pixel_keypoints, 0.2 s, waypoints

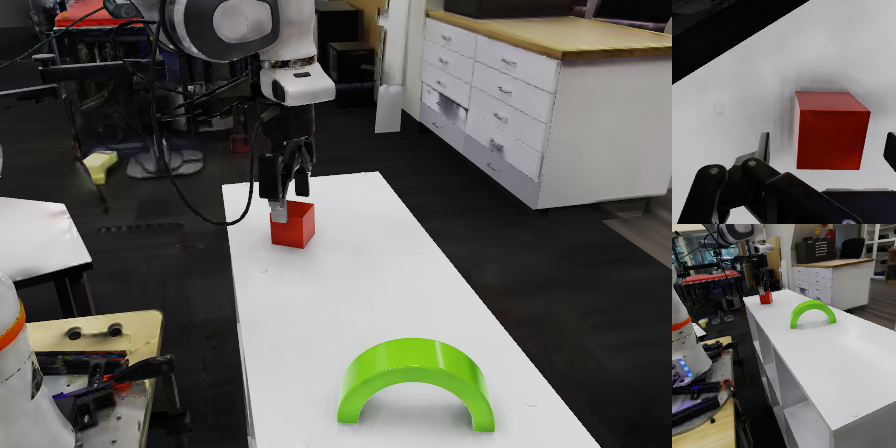R -65 -22 810, 1 89 45, 29 -43 85, 89. Camera 401, 0 -89 -45

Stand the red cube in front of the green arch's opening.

R453372512442514512469467511
